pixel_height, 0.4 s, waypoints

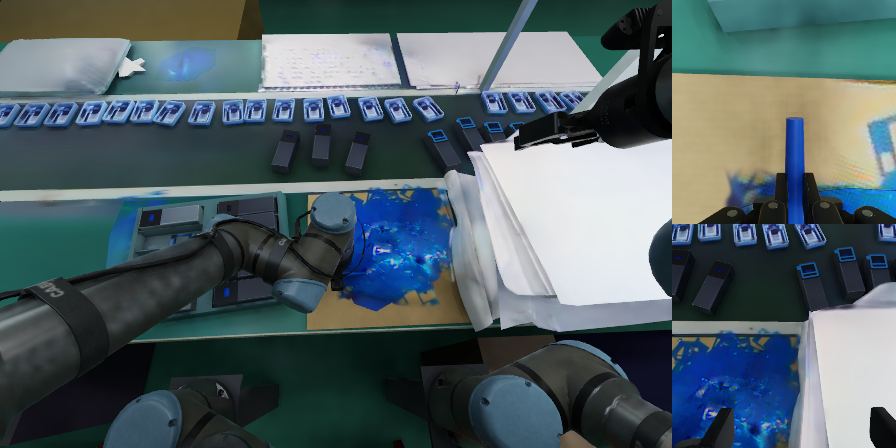R 330 322 319, -3 87 50, 100 -1 7, 88. L 6 702 230, 0 100 -1, -8 0 100, 12. Camera 750, 1 88 47, 100 -1 0

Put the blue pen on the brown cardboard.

L335277024500500500488
